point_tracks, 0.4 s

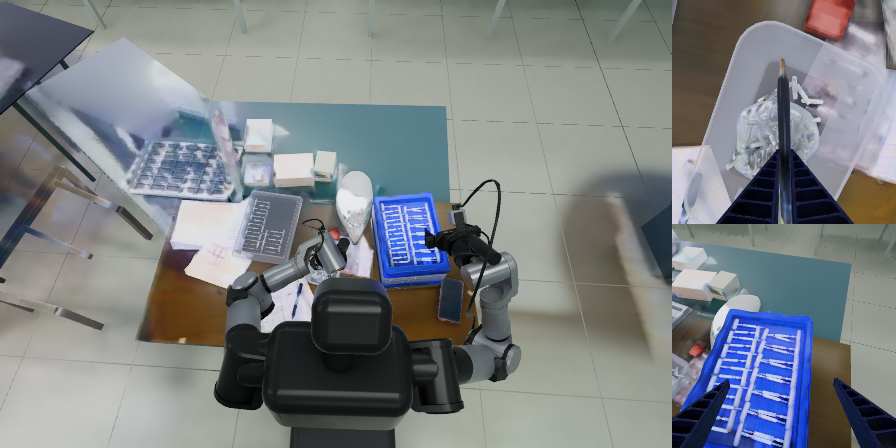R 336 7 1189, -19 -44 88, 97 -22 10, 103. L -32 156 1422, -4 20 98, 98 -17 7, 11. Camera 1381, -1 -46 -89
0: (459.9, 244.8, 1.084)
1: (423.3, 230.6, 1.182)
2: (459.9, 222.0, 1.195)
10: (328.1, 261.8, 1.304)
11: (331.7, 264.3, 1.423)
12: (323.5, 265.8, 1.420)

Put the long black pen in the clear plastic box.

10: (328.3, 261.9, 1.309)
11: (333.5, 264.3, 1.428)
12: (322.0, 266.4, 1.424)
